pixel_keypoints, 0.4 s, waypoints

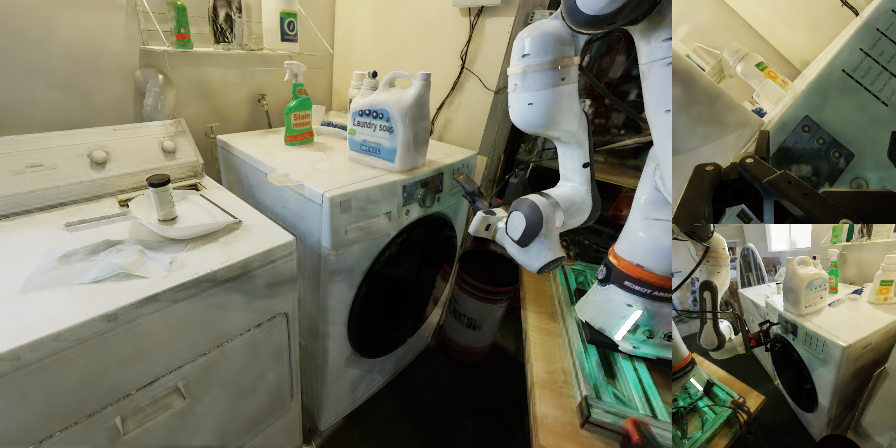R 367 -117 959, -29 -61 74, 55 53 65, 87. Camera 312, 4 -88 -48

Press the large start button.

R650475497618421495630457501
